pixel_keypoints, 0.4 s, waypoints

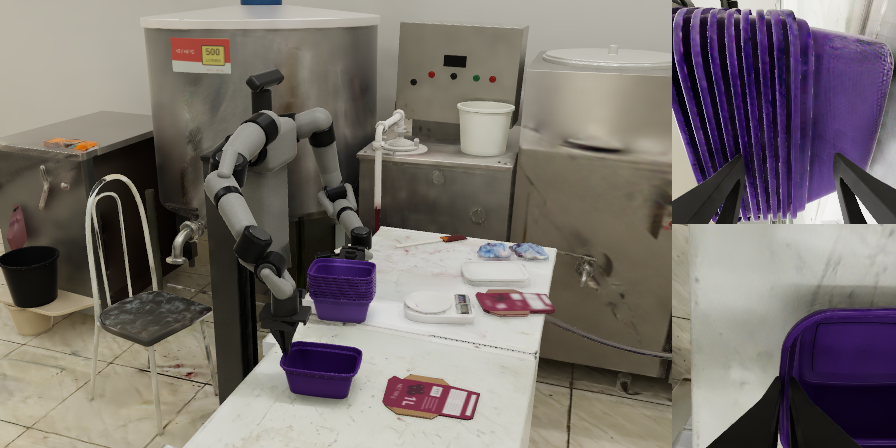R -107 268 1446, 0 94 34, 99 6 -16, 5. L 33 146 1806, -18 43 -89, 2 90 43, 56. Base. Camera 830, 0 -94 -34

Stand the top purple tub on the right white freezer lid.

R448612500441685501460687499 L519550500512601501512560499 B500500500
